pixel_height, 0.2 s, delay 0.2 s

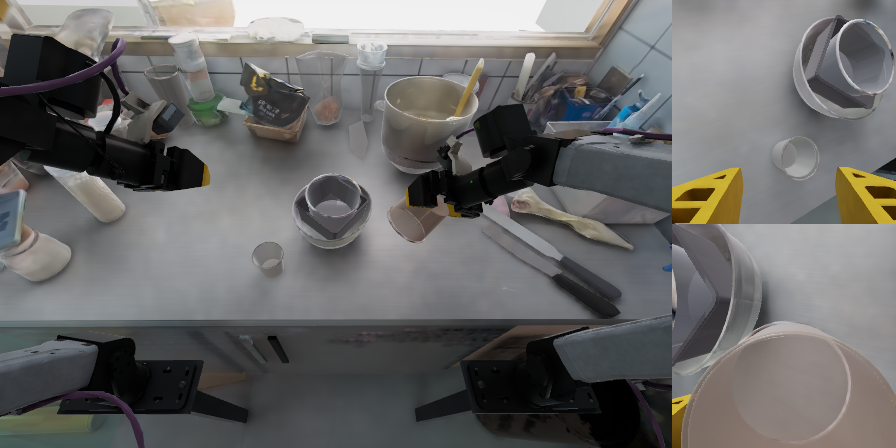R 192 428 384, -52 80 32, 86 48 19, 85. L -230 319 340, 49 74 45, 87 -38 -32, 43. Camera 568, 1 79 61, 100 -1 0

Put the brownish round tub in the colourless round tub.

R412183210497508548496 L228170262487494455501
